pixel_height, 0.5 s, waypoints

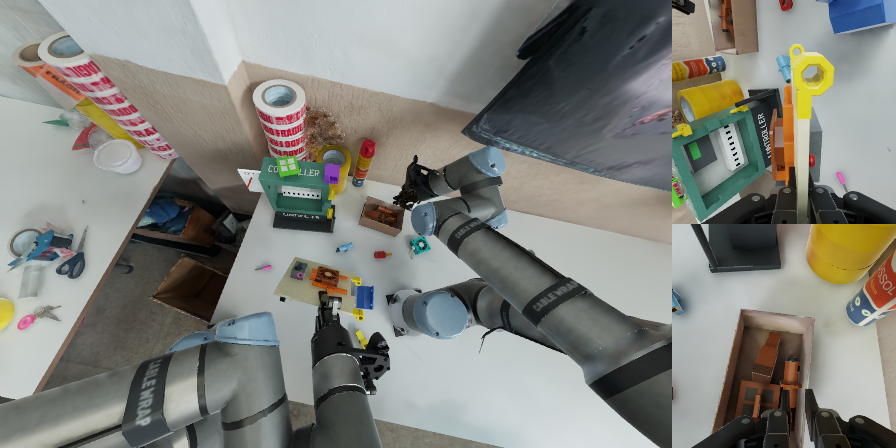R 273 629 361, -37 92 16, 19 -9 98, 16. L 7 509 20, -13 72 68, -22 64 -73, 8. Camera 762, 7 92 38, 100 -7 0

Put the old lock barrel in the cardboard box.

R394201137498499502501 L321300245504508506492
